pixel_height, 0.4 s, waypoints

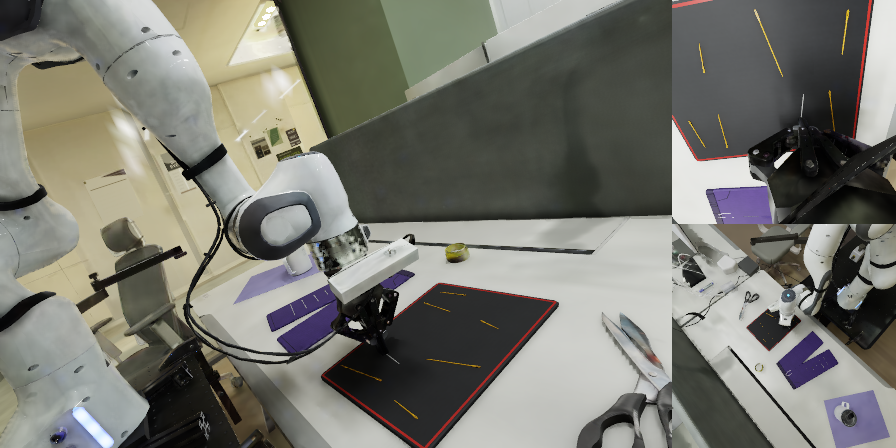R -50 336 533, 2 100 0, -91 2 -41, 0. Camera 353, -8 20 98, 93 37 0

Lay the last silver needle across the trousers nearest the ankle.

R368329052500500501499
